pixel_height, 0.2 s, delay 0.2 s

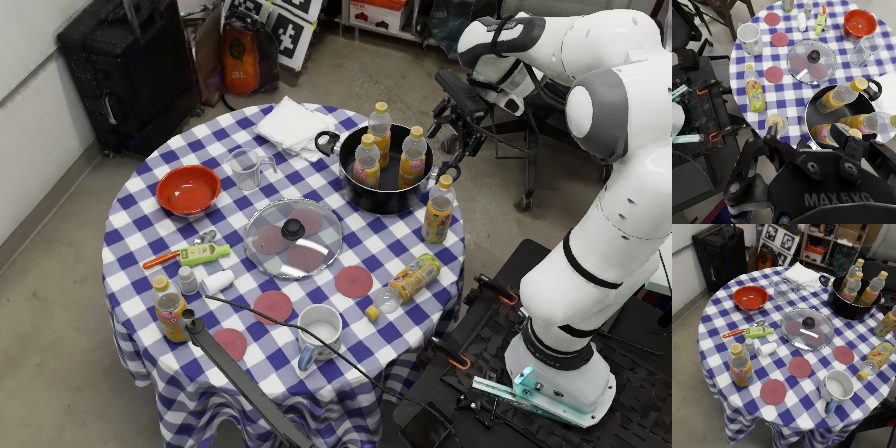R 234 1021 997, -49 85 -22, -45 -3 89, 84. Camera 1276, 0 79 61, 100 0 0

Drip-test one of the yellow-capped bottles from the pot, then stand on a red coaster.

R449132225494563514500
